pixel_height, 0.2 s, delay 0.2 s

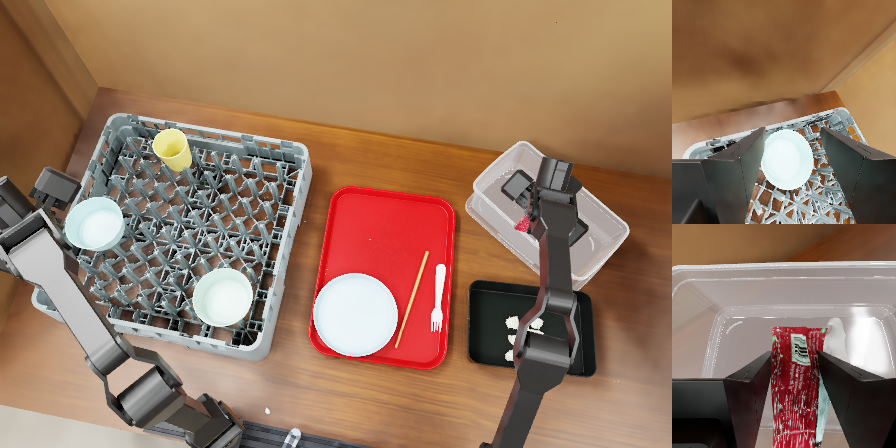R 462 1054 488, 38 81 44, 70 7 -71, 36. L -538 853 383, -51 65 56, 49 -32 81, 50. Camera 1158, 0 92 39, 100 0 0

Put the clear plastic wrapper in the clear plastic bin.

R540211080495501501476 L036212304500500500499
